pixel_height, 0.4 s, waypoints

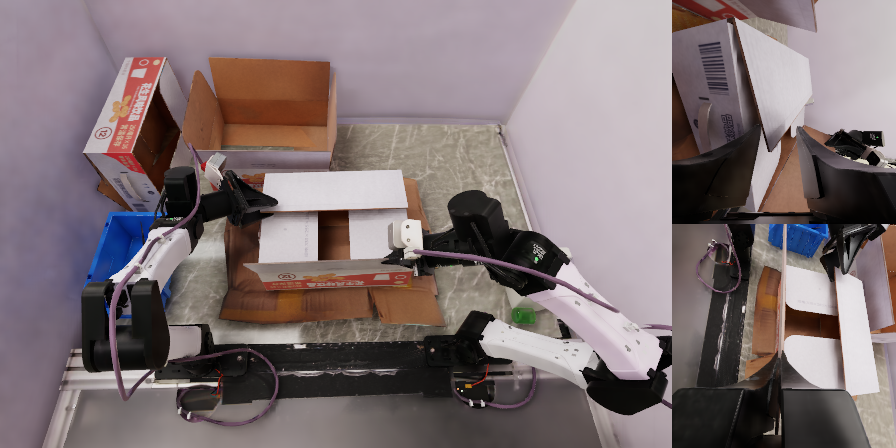R 116 655 307, -88 47 8, -6 -28 96, 2. L -127 745 481, 81 27 51, 33 -94 -3, 50. Camera 943, 3 86 50, 100 -4 0

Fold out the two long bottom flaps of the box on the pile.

R385261286499499499498 L265185255505485495533
